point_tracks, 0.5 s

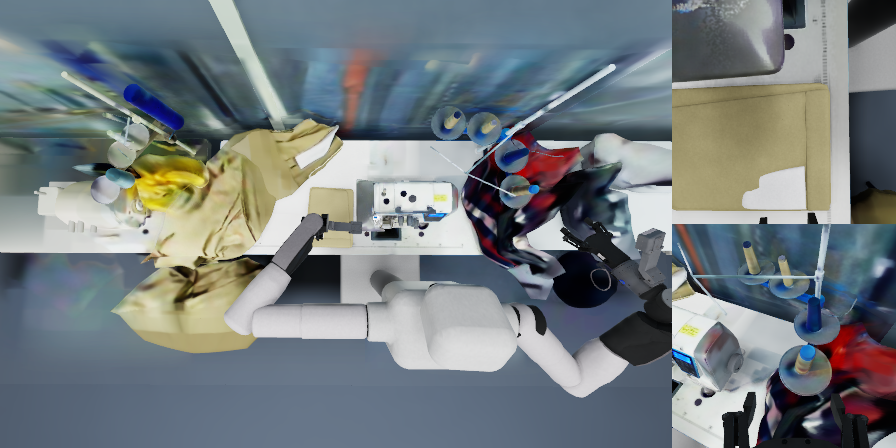R 704 9 827, -31 -71 64, 93 -37 5, 70. L -61 19 1135, 0 7 100, -4 100 -7, 39. Camera 1265, 0 -8 -100
0: (616.0, 259.3, 0.751)
1: (563.6, 232.7, 0.825)
2: (590.9, 221.4, 0.830)
10: (319.1, 226.9, 1.015)
11: (320.5, 236.1, 1.133)
12: (321.2, 221.4, 1.137)

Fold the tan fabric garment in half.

10: (319.2, 231.5, 1.024)
11: (320.6, 240.1, 1.141)
12: (321.3, 225.8, 1.145)
